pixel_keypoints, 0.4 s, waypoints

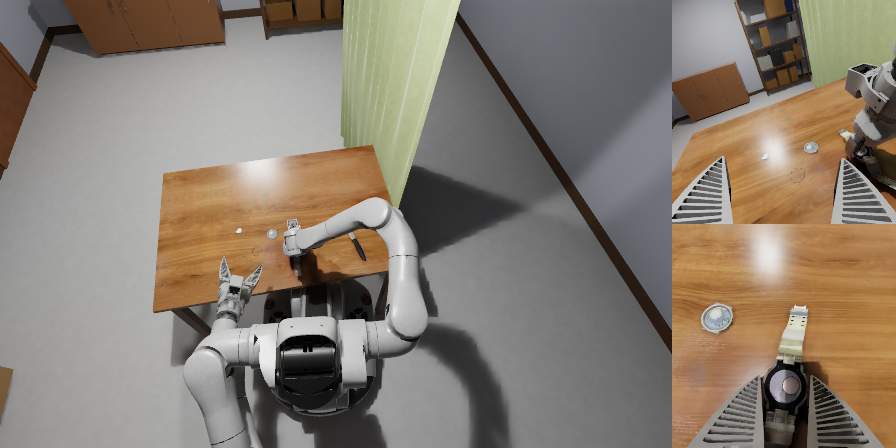R -166 97 1513, -9 11 99, 98 -17 11, 51. L -333 142 1272, -3 -59 80, 95 22 20, 119. Camera 1367, 1 -52 -86

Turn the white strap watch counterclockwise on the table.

R464529498455536495467529499
